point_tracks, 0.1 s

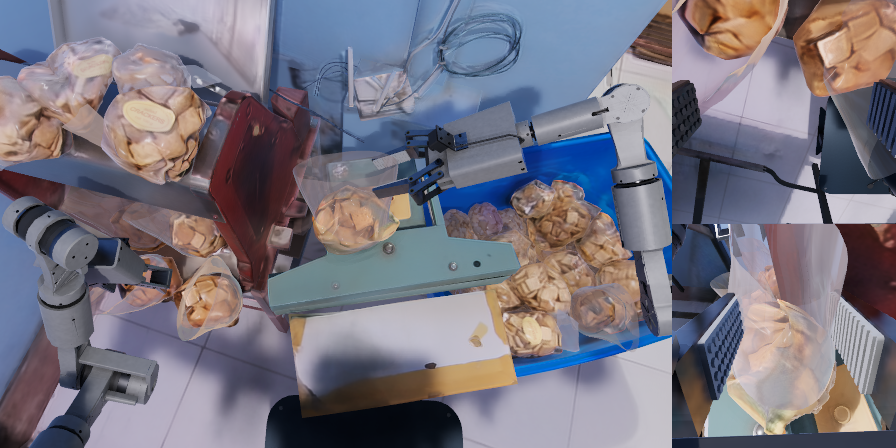R 71 -72 713, -88 23 43, 3 -86 52, 46. L -346 111 835, 1 37 93, 100 2 -2, 81. Camera 896, 0 -36 -93
0: (461.6, 152.7, 0.662)
1: (383.5, 194.1, 0.696)
2: (382.4, 158.8, 0.731)
10: (109.0, 268.0, 0.724)
11: (168.1, 287.8, 0.834)
12: (111.6, 286.4, 0.836)

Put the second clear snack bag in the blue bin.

0: (452.3, 156.0, 0.668)
1: (375.4, 197.5, 0.702)
2: (374.5, 161.5, 0.736)
10: (108.9, 268.0, 0.723)
11: (168.1, 287.7, 0.834)
12: (111.6, 286.3, 0.836)
